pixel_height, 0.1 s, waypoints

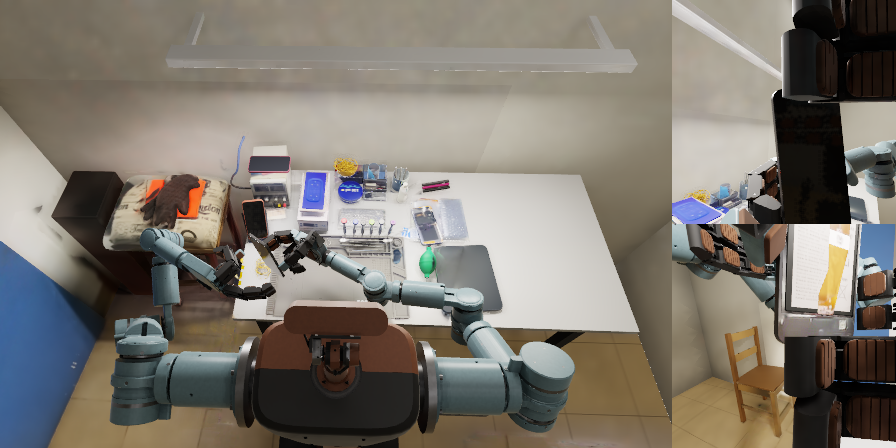R -176 1005 529, -65 1 -76, 62 -56 -54, 72, tips -67 -62 114, -92 -147 119, -68 -159 116, -14 -81 61, 5 -92 53. L -239 959 510, 60 1 80, 72 -45 -54, 147, tips -81 47 121, -118 211 86, -92 222 82, -12 82 61, 8 92 53. Camera 1271, -1 84 54, 100 1 0

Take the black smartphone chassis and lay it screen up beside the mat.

R275261266500500500492t499500500i500499500m500499500r500500500l500500500 L250260325502504497500t500500500i500500500m500500500r500500500l500500500
